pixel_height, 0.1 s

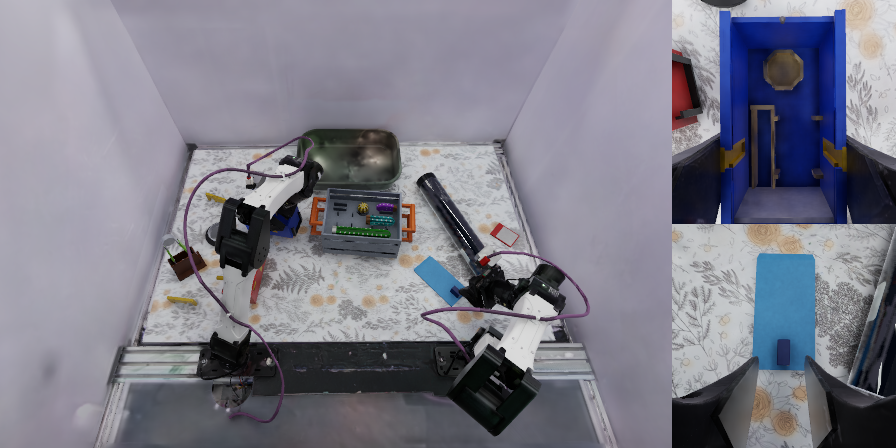R 331 887 369, -55 54 64, 76 0 65, 40. L -196 895 600, -67 73 17, 27 2 96, 82. Camera 975, -1 84 54, 100 1 0

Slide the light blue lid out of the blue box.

R467286088500500500501 L269215070504490512477
